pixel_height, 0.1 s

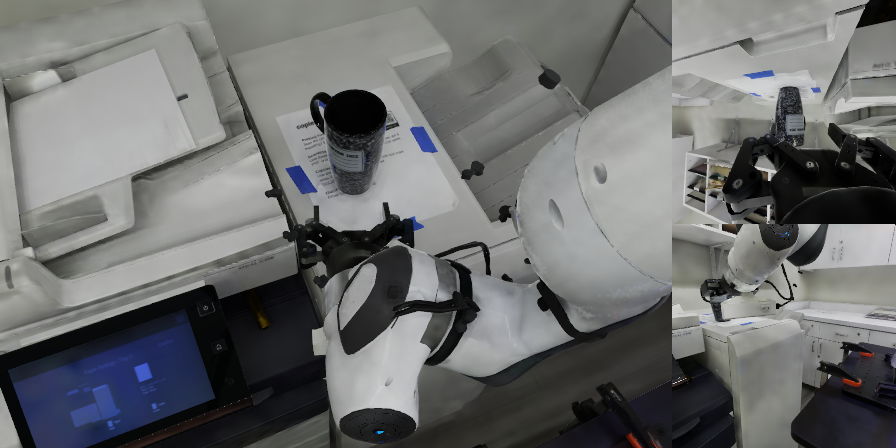R 20 683 452, -5 37 93, -100 1 -5, 88. Camera 785, 0 85 53, 100 0 0

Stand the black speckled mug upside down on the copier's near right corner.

R353196101500501500500
